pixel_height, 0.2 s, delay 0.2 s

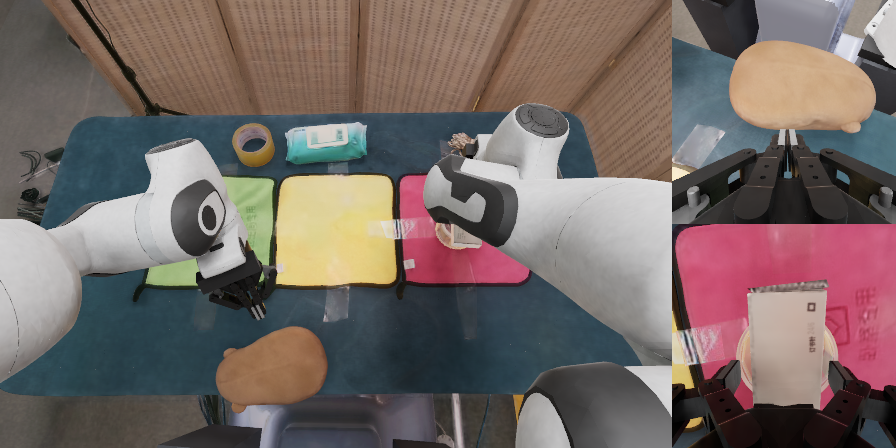R 268 740 312, 0 100 -1, 99 0 -11, 78. L -155 697 113, 24 80 -55, -92 0 -40, 1. Camera 829, -1 93 37, 100 1 0

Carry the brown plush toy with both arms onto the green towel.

R467217090500501500501 L257309132500500500499
